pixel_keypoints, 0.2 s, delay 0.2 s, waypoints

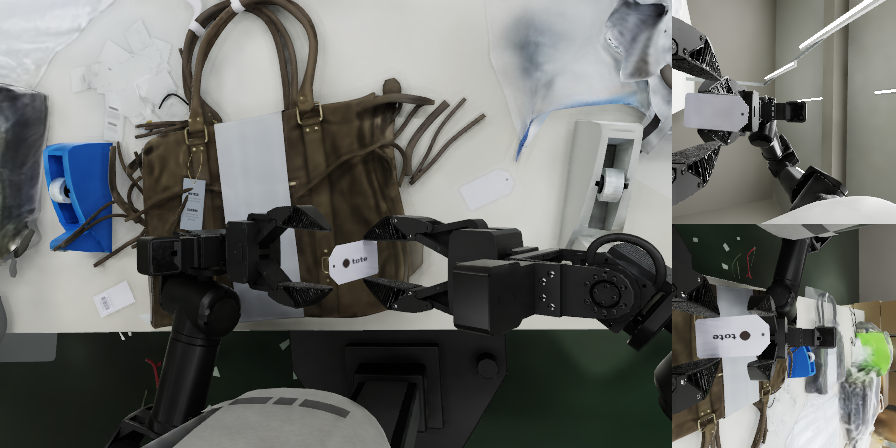R 40 39 554, -72 -3 70, -1 -100 -6, 41. L -10 40 558, 72 4 -70, 1 100 6, 62. Camera 850, -25 6 -97

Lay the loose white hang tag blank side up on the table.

R630568500534589499534516500 L437543474505608470506503470
